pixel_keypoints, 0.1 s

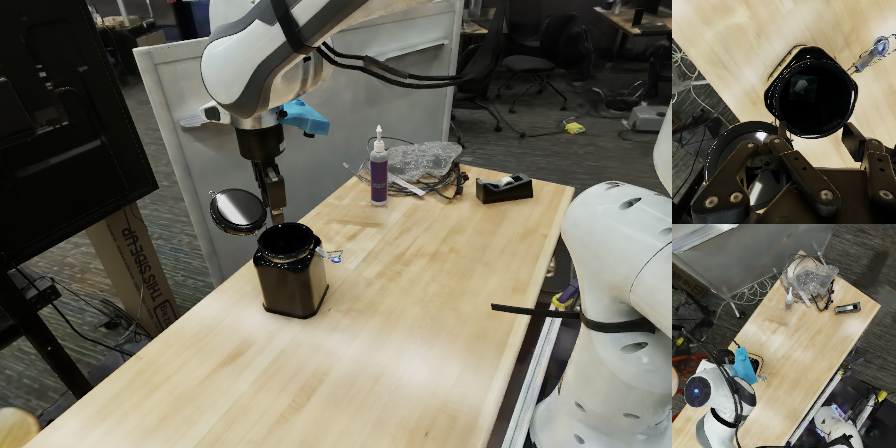R -115 -24 709, 5 82 57, 37 51 -77, 57. Camera 599, -6 -81 -58

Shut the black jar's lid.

R397352502404439491425456507
